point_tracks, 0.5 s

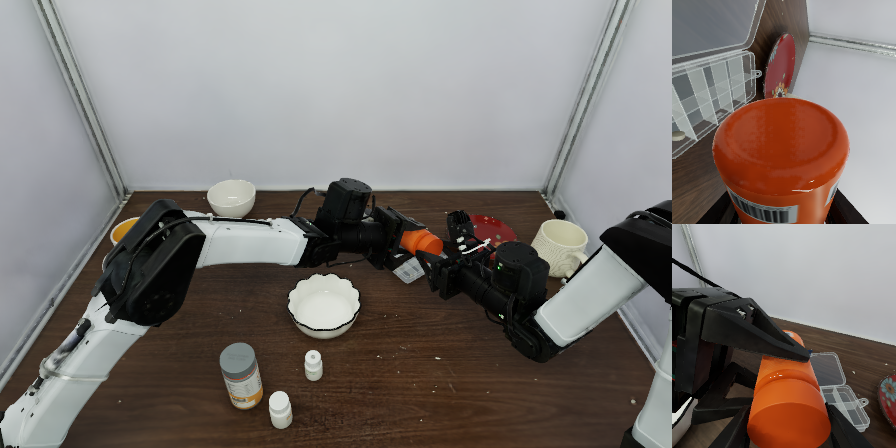R 179 50 774, -51 -43 74, 85 -33 40, 50. L 151 30 807, 86 5 50, 25 -90 -35, 52. Camera 648, 0 -78 -63
0: (482.5, 286.0, 0.685)
1: (417.7, 257.6, 0.760)
2: (446.6, 244.1, 0.788)
10: (362.3, 237.6, 0.746)
11: (420.0, 222.6, 0.794)
12: (408.2, 255.9, 0.819)

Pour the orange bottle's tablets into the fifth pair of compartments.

0: (478.6, 282.1, 0.691)
1: (422.9, 250.1, 0.773)
2: (434.3, 244.9, 0.785)
10: (364.9, 239.5, 0.741)
11: (420.0, 234.4, 0.794)
12: (414.6, 249.3, 0.805)
